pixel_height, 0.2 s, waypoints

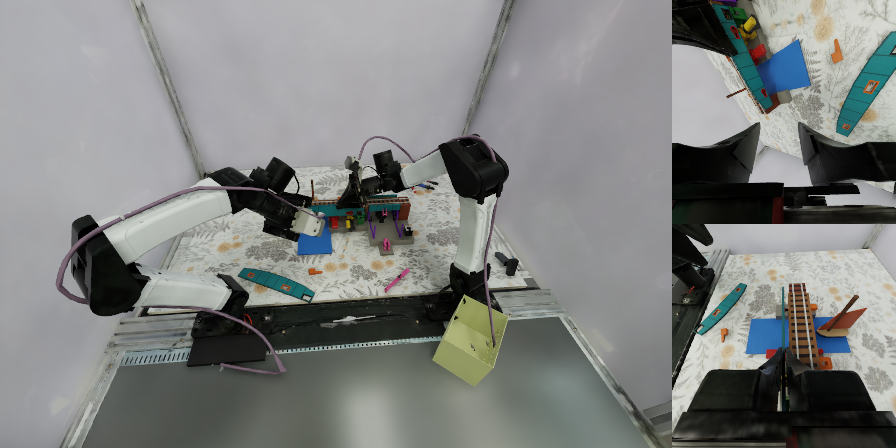R 10 586 717, -96 26 -8, -7 2 100, 5. L -127 523 575, 38 80 46, -32 58 -75, 62. Camera 707, 0 69 73, 100 0 0

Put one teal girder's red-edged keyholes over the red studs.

R339204121501500500495 L290219183500500500501
